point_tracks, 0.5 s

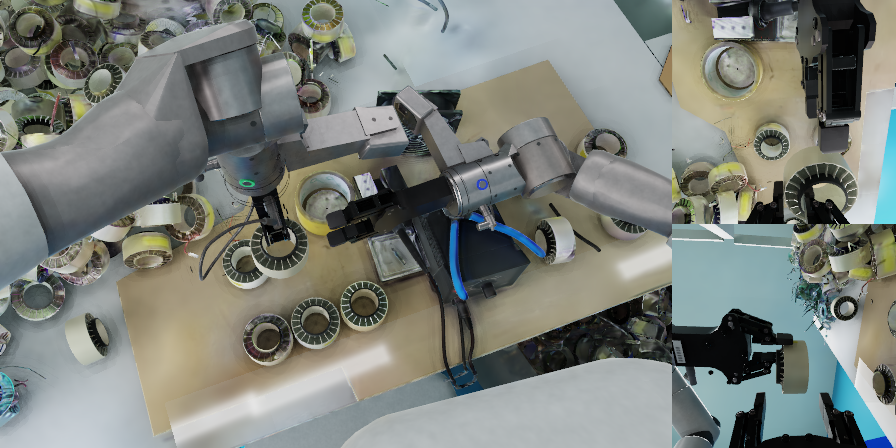R 3 5 687, -94 33 -13, -1 35 94, 51. L -72 1 679, 1 37 93, 32 88 -36, 17. Camera 832, 0 -37 -93
0: (432.5, 195.8, 0.702)
1: (338.9, 217.5, 0.654)
2: (338.3, 238.6, 0.720)
10: (259.7, 178.7, 0.568)
11: (278.2, 239.0, 0.673)
12: (269.1, 210.9, 0.686)

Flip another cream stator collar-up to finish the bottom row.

0: (516.2, 136.2, 0.722)
1: (428.6, 183.2, 0.709)
2: (425.7, 175.8, 0.778)
10: (198.8, 268.6, 0.619)
11: (222.2, 305.2, 0.727)
12: (218.0, 290.4, 0.734)
